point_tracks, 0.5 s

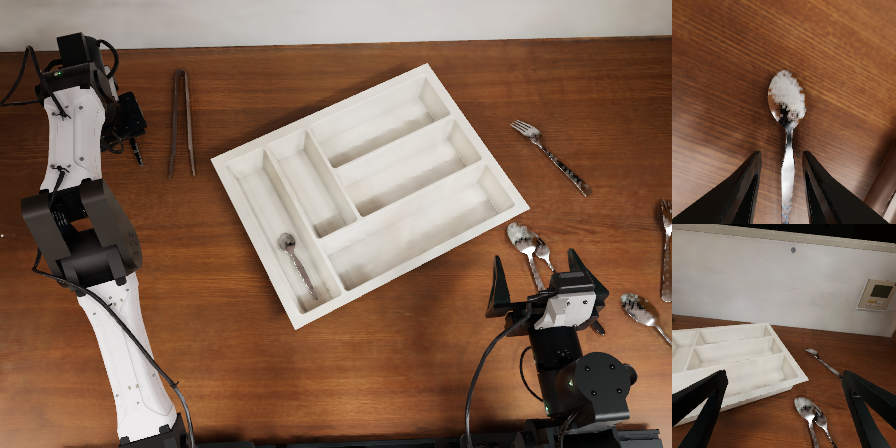R 263 50 733, -7 -90 44, 99 -11 -6, 94. L -382 -165 1008, -8 10 99, 91 -41 12, 35. Camera 894, 0 -37 -93
0: (556.8, 352.4, 0.680)
1: (491.2, 266.2, 0.736)
2: (578.6, 257.3, 0.729)
10: (104.2, 113.8, 0.889)
11: (140.3, 127.6, 1.012)
12: (111.7, 139.3, 1.005)

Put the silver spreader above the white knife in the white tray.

10: (106.2, 113.1, 0.892)
11: (140.8, 126.7, 1.015)
12: (111.6, 138.8, 1.007)
